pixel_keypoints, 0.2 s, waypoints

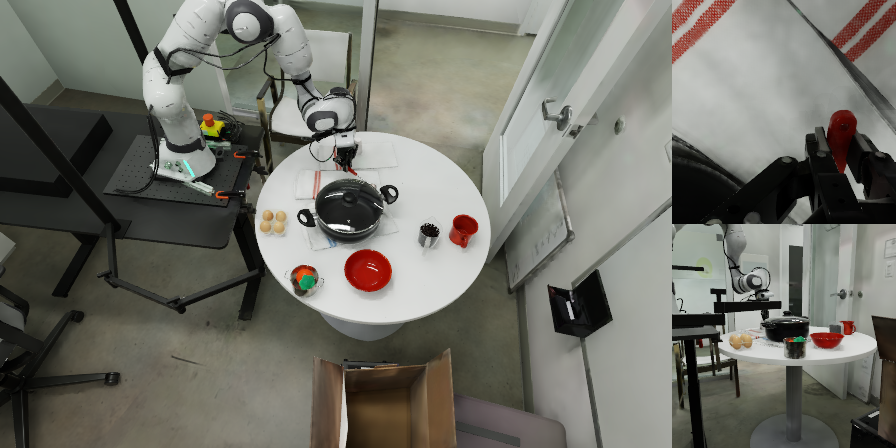R 46 -225 1516, 9 65 76, 67 -60 43, 15. Camera 1171, 1 -57 -82

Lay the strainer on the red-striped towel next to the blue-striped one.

R510387513511424514514420510
